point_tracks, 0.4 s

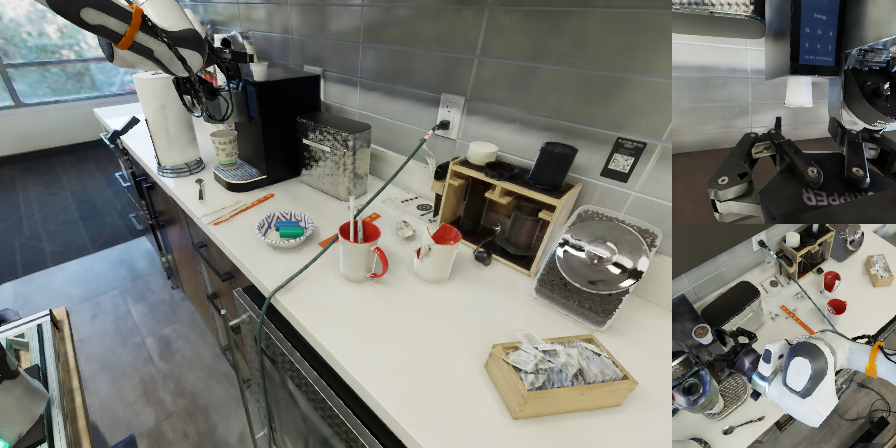R -254 -452 919, 56 -30 78, -83 -31 47, 65. Camera 515, 1 -84 -54
0: (204.2, 53.1, 0.826)
1: (253.3, 58.7, 0.899)
2: (231.6, 56.1, 0.939)

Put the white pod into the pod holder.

0: (204.5, 55.3, 0.821)
1: (253.5, 61.4, 0.897)
2: (231.5, 58.5, 0.935)
